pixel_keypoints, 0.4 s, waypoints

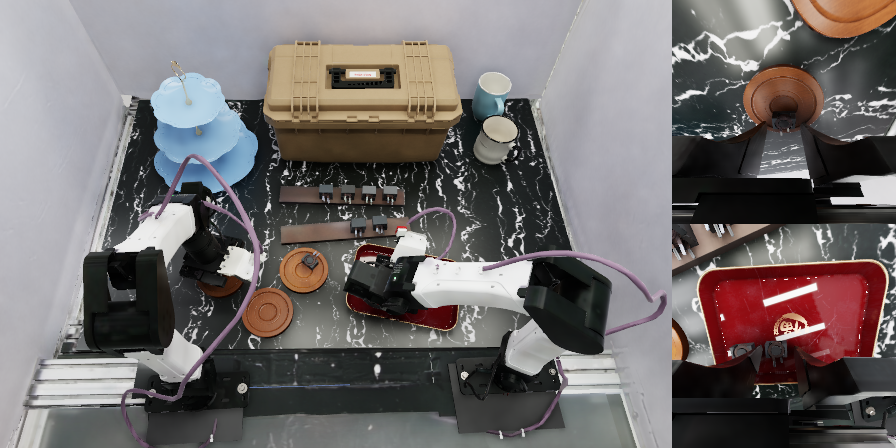R 124 147 972, 15 -9 98, 97 22 -13, 51. L -276 96 997, 16 52 84, -31 83 -46, 54. Camera 946, 0 -49 -87

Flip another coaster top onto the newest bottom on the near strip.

R556625499539597500575610499 L352526499368589499384541501
